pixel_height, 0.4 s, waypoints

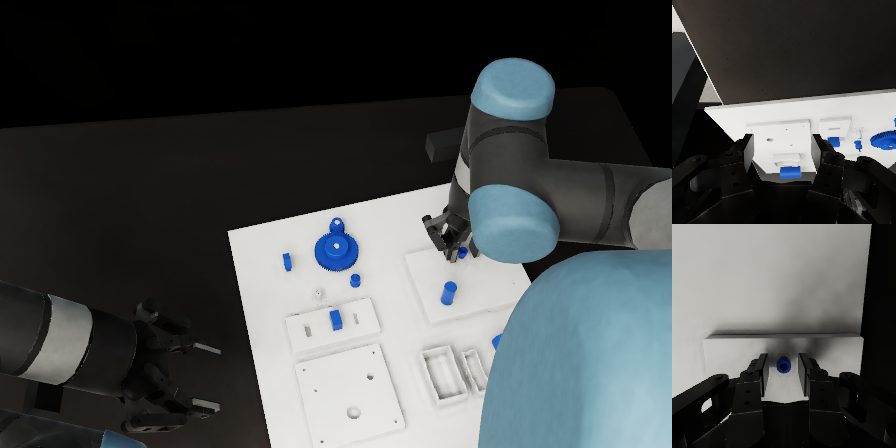R 172 712 451, 0 100 0, 97 0 26, 27. L -145 657 246, 67 74 6, -9 0 100, 51. Camera 755, 0 82 57, 100 0 0

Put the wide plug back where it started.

R467239064500500500501 L205379098500500500501
